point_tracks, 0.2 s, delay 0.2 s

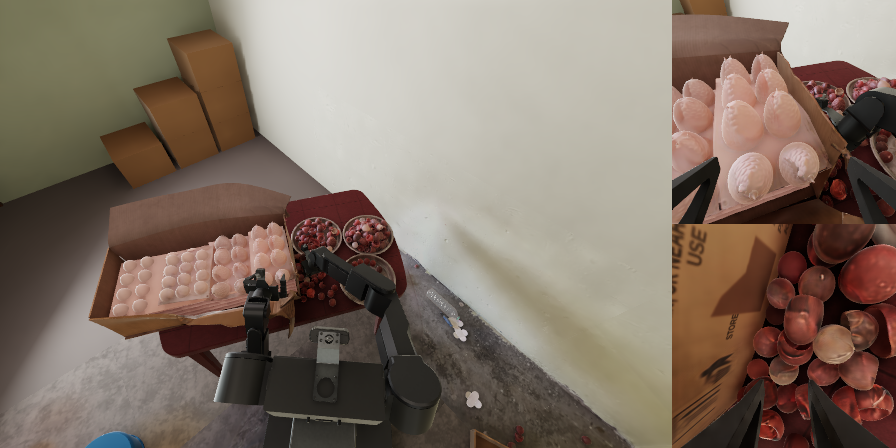R -126 231 1290, -34 60 73, 79 -24 57, 34. L -244 193 1023, 4 -50 87, 100 4 -3, 99. Camera 1204, 1 -63 -78
0: (316.2, 260.7, 1.203)
1: (303.8, 275.7, 1.275)
2: (313.7, 271.7, 1.306)
10: (260.9, 300.2, 0.920)
11: (286.0, 277.0, 1.022)
12: (253.9, 275.5, 1.025)

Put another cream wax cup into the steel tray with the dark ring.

0: (314.4, 265.1, 1.215)
1: (302.3, 280.2, 1.285)
2: (312.3, 276.0, 1.317)
